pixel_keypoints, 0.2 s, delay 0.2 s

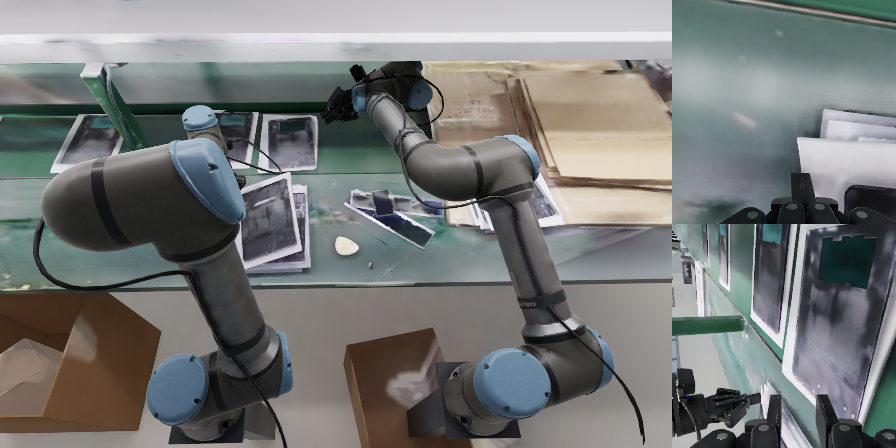R -30 -339 1186, -85 46 25, 44 37 82, 26. L -320 -76 1125, 0 53 85, 98 -15 9, 0. Camera 941, -1 -53 -85

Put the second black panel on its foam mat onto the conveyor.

R516326491480352491486362485 L384424500396462500392463500
